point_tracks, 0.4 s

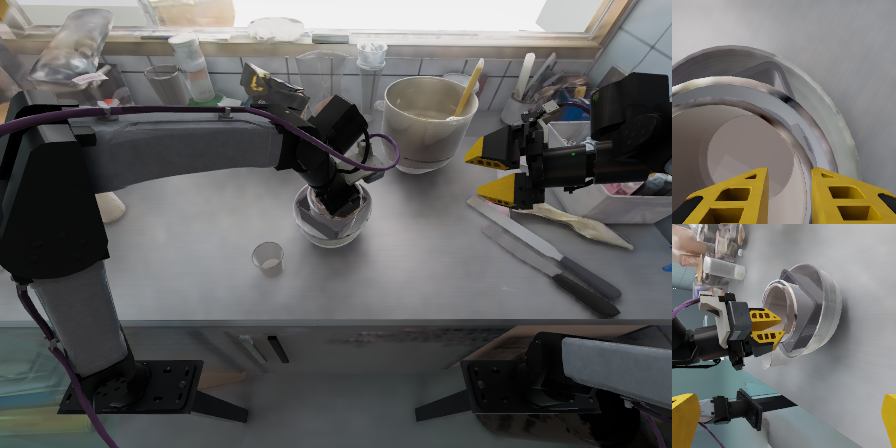R 240 -83 466, -78 -1 62, 56 42 71, 92. L 22 -45 582, 36 30 89, 50 74 -45, 17. Camera 568, 1 -61 -79
0: (573.9, 165.8, 0.391)
1: (472.3, 154.2, 0.426)
2: (485.6, 191.3, 0.506)
10: (323.8, 176.5, 0.476)
11: (351.1, 208.7, 0.574)
12: (342.1, 196.3, 0.590)

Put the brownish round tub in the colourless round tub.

0: (573.9, 165.8, 0.391)
1: (472.2, 154.1, 0.426)
2: (485.6, 191.5, 0.506)
10: (325.1, 175.1, 0.475)
11: (352.1, 207.2, 0.573)
12: (343.4, 195.3, 0.589)
